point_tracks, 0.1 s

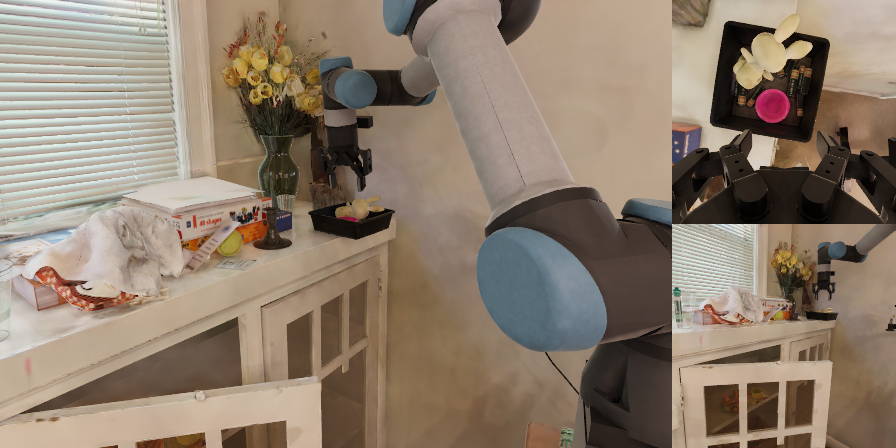R 27 -96 1222, 10 91 40, 86 12 -49, 70. Camera 359, 0 -97 -26
0: (342.4, 137.8, 1.175)
1: (331.4, 183.8, 1.244)
2: (363.0, 186.8, 1.200)

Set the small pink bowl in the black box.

done
